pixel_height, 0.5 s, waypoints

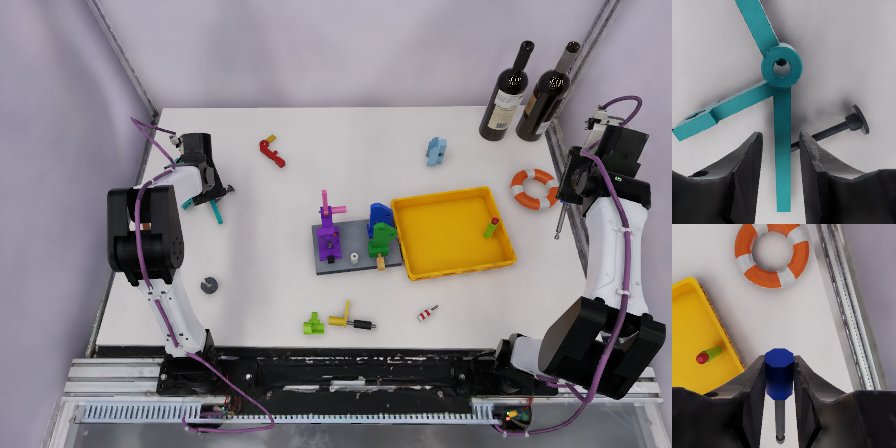R 447 750 494, 24 70 67, 95 -4 -31, 20. L -348 936 614, -27 82 51, 90 4 43, 23. Camera 970, -2 87 49, 100 3 0

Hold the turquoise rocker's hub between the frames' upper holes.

R570189220500500500480 L209194020503500502501
